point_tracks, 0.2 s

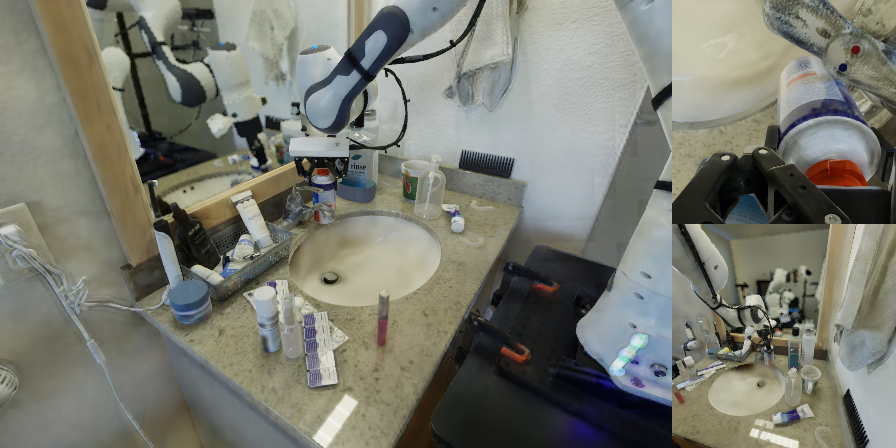R -33 -102 948, 3 76 65, -100 -3 9, 65. Camera 489, -1 -86 -50
0: (321.2, 146.5, 0.871)
1: (339.5, 186.9, 0.944)
2: (308.4, 186.2, 0.952)

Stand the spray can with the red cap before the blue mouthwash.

0: (321.6, 139.0, 0.861)
1: (332.6, 180.3, 0.937)
2: (316.0, 180.0, 0.941)
